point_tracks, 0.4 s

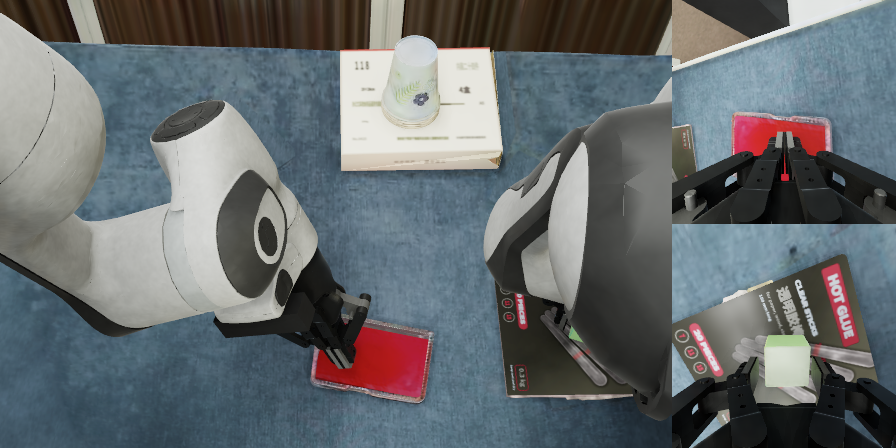R 282 111 979, 1 57 82, 93 29 -21, 48. L 5 136 945, 40 69 61, -89 13 44, 1. Camera 911, 0 -55 -84
0: (617.4, 266.2, 0.881)
1: (560.0, 314.5, 0.986)
2: (621.1, 333.7, 0.972)
10: (292.7, 278.7, 0.872)
11: (331.9, 352.0, 0.950)
12: (349.7, 350.7, 0.941)

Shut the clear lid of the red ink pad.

0: (619.4, 255.8, 0.857)
1: (542.8, 298.0, 0.968)
2: (638.6, 328.8, 0.947)
10: (293.4, 288.8, 0.889)
11: (332.8, 358.3, 0.968)
12: (349.1, 357.2, 0.959)
